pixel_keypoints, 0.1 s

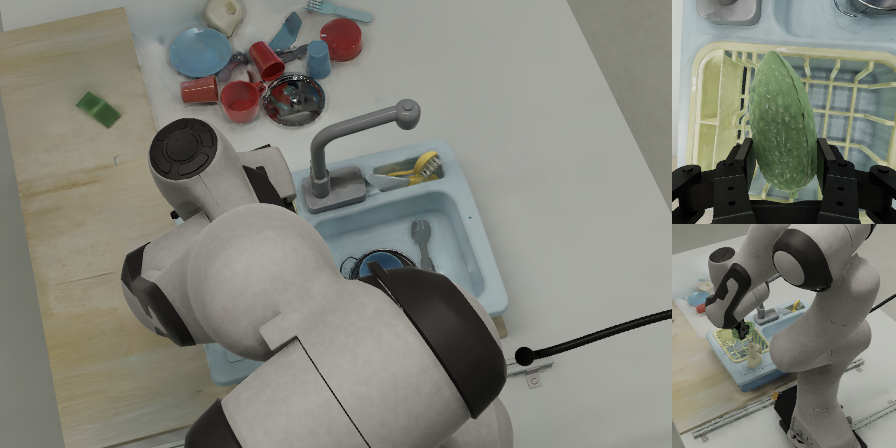R -119 20 1281, 9 28 95, 35 89 -30, 39. Camera 1294, 0 -47 -88

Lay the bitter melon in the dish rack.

R382486513394517507399539516
